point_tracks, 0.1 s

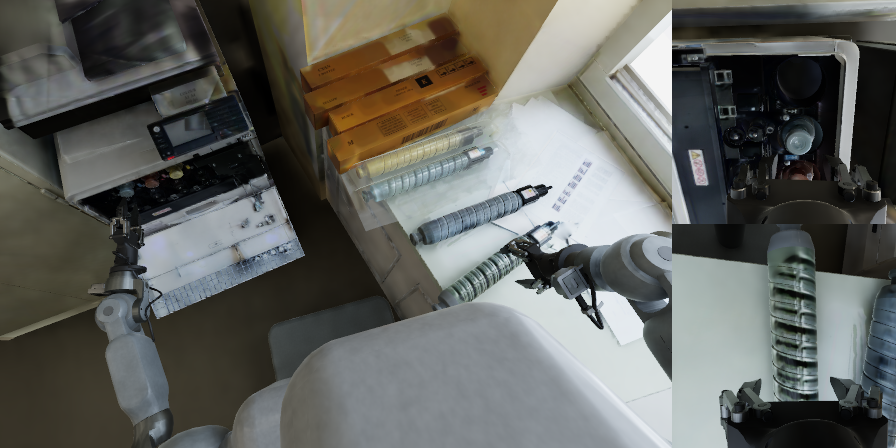R 402 99 785, -13 13 98, -52 -85 4, 80. L -549 -51 898, -16 -92 35, 0 -35 -94, 52. Camera 839, 0 -35 -94
0: (547.2, 265.9, 0.667)
1: (520.5, 284.9, 0.783)
2: (496.9, 248.2, 0.787)
10: (127.3, 247.4, 0.856)
11: (121.8, 199.0, 0.864)
12: (137.3, 210.0, 0.931)

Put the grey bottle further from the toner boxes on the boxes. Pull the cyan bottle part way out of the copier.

0: (537.6, 266.7, 0.690)
1: (512.7, 285.3, 0.805)
2: (489.7, 249.6, 0.810)
10: (125.4, 239.3, 0.864)
11: (119.5, 191.5, 0.872)
12: (135.0, 202.8, 0.939)
